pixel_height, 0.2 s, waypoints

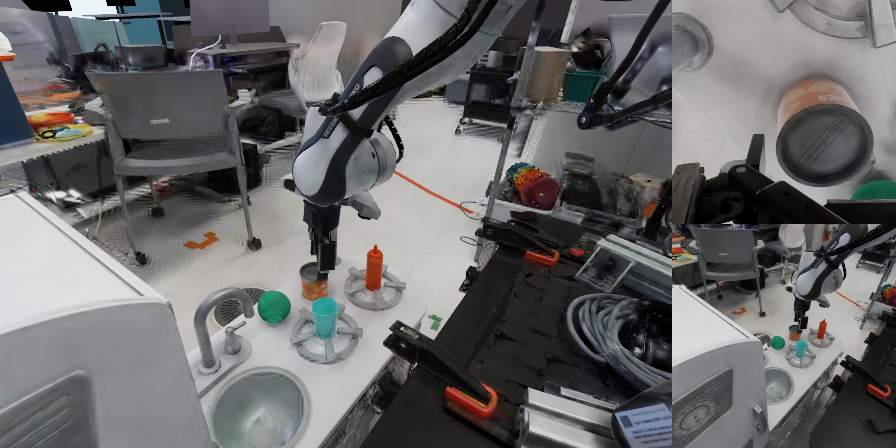R -38 498 641, -8 100 -3, 20 -1 -98, 88. Camera 568, 0 52 85, 100 0 0

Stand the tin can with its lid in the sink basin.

R317275043501500501499
